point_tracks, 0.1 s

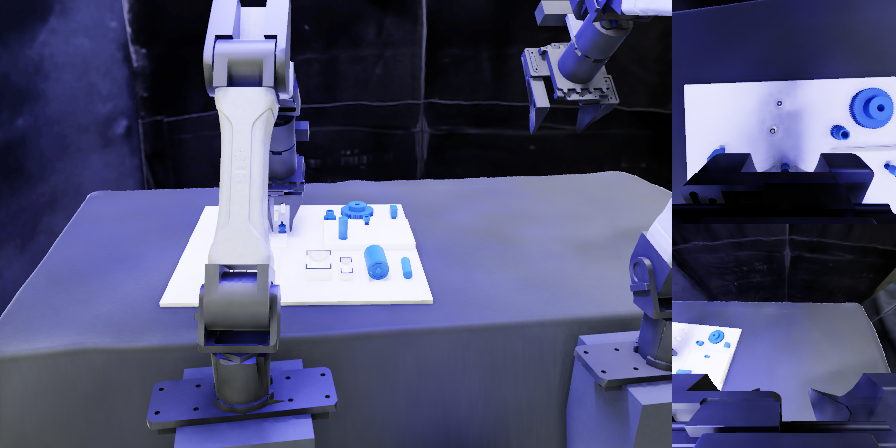R 346 -151 982, -10 40 91, 99 -5 13, 74. L -95 1 1099, 0 74 67, 100 1 -1, 28. Camera 441, 0 -93 -38
0: (594.2, 80.4, 0.872)
1: (529.0, 127.8, 0.976)
2: (585.9, 126.2, 0.988)
10: (277.0, 170.1, 1.018)
11: (295.3, 224.8, 1.099)
12: (267.8, 224.6, 1.100)

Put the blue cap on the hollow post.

0: (594.2, 80.4, 0.872)
1: (529.0, 127.9, 0.976)
2: (585.9, 126.3, 0.988)
10: (277.0, 170.1, 1.018)
11: (287.3, 224.8, 1.099)
12: (275.9, 224.7, 1.099)
